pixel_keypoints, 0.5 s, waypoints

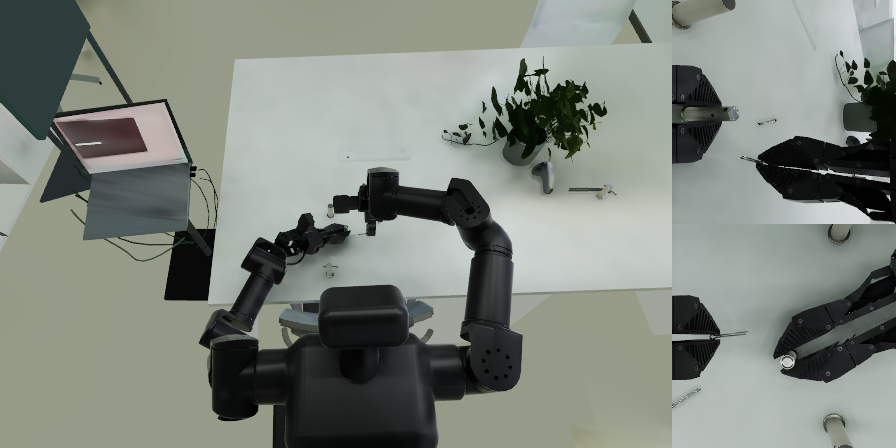R 117 26 1369, 2 50 87, -2 -87 50, 5. L 31 27 1412, 80 -18 57, 48 76 -44, 13. Camera 1266, -1 -50 -87

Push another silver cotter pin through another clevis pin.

R532477501529508503530503499 L481521500510515502508508498
